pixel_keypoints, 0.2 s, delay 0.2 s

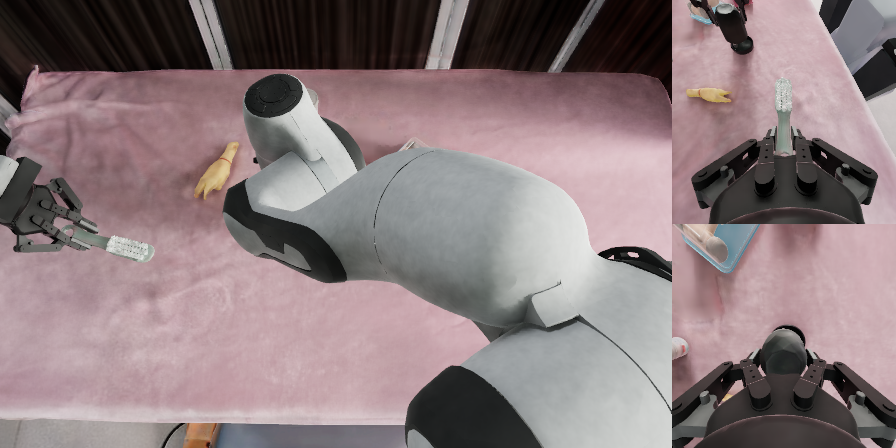R -62 -31 857, 3 36 93, -5 93 -36, 68. L -424 18 801, 51 45 73, -24 89 -38, 22. Camera 862, -2 -39 -92

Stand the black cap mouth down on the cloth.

R459432481467462475465500489 L177464500246524505251508495
